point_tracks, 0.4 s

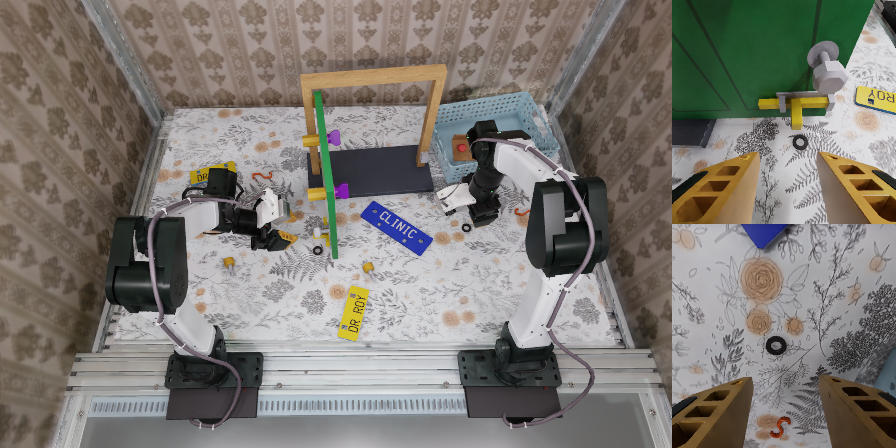R 321 -31 1022, 3 48 88, -26 -85 47, 49. L -100 12 984, 87 14 48, 12 88 -47, 44. Camera 950, -3 -49 -87
0: (485.6, 182.7, 0.916)
1: (477.5, 223.3, 1.006)
2: (465.7, 199.1, 1.038)
10: (241.0, 221.7, 0.926)
11: (293.1, 241.8, 0.969)
12: (291.2, 217.2, 0.998)

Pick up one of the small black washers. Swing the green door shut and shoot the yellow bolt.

0: (486.3, 184.0, 0.914)
1: (479.3, 225.3, 1.002)
2: (467.3, 201.6, 1.035)
10: (241.5, 223.0, 0.926)
11: (293.8, 243.5, 0.966)
12: (292.1, 219.0, 0.997)
